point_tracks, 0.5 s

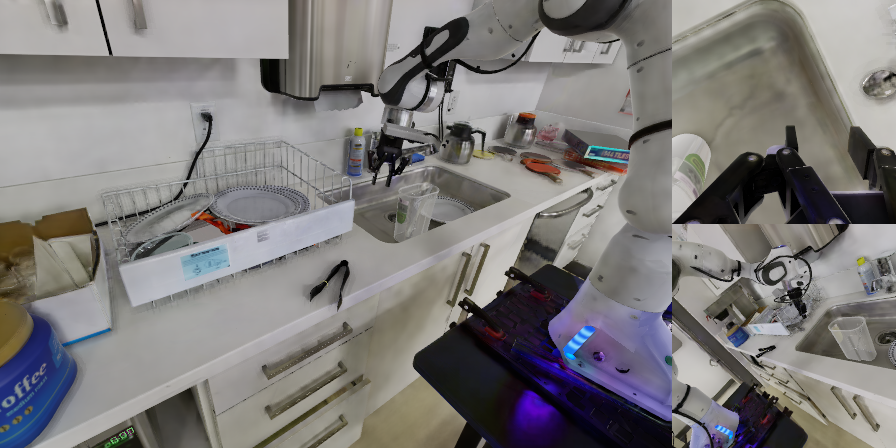R 141 -130 1019, -20 93 29, -96 -14 -23, 43. Camera 532, 7 -86 -51
0: (390.7, 143.9, 0.984)
1: (390.4, 184.1, 1.027)
2: (371.6, 180.7, 1.012)

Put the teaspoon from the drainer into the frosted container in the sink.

0: (385.0, 170.0, 1.017)
1: (369.2, 205.5, 0.994)
2: (351.5, 192.7, 1.031)
